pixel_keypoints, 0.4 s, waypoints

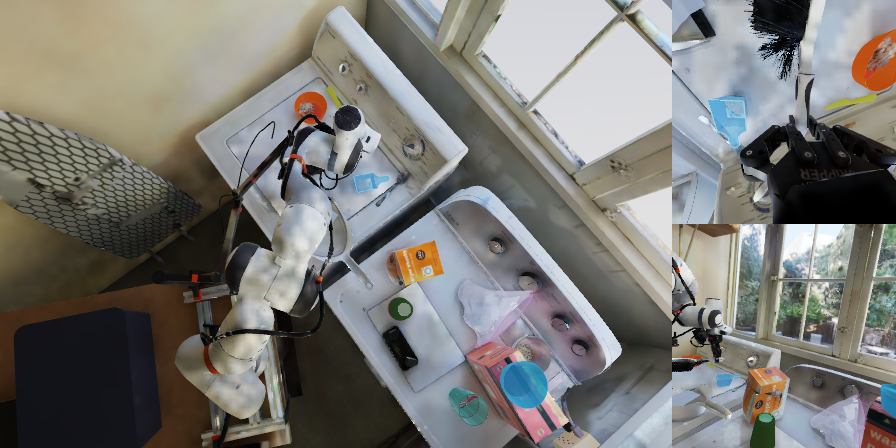R 58 -274 1321, 9 -1 100, -30 -95 1, 26. Camera 1345, 1 -20 -98

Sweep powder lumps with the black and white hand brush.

R512373490514388491513379491
